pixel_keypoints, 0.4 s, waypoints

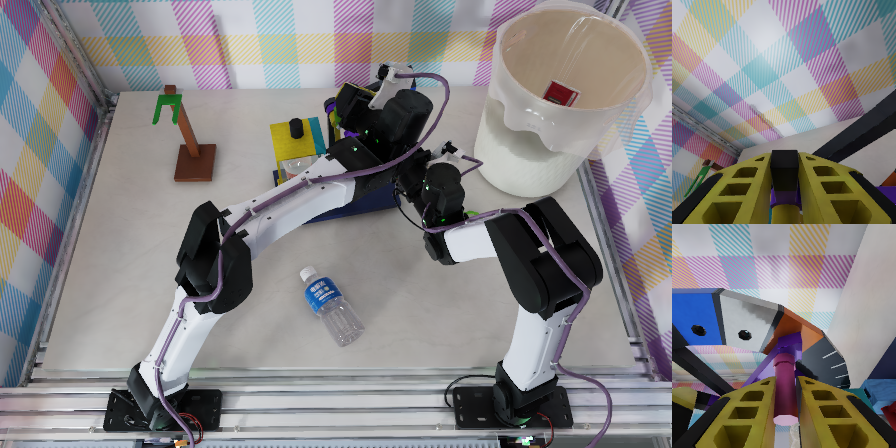R 106 -159 978, -40 -79 47, 1 51 86, 13. L 31 -231 884, -32 -73 60, 81 12 58, 18. Camera 948, -1 -50 -87

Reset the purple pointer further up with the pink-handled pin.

R588460492559384499557394487 L543367500522305494513300506
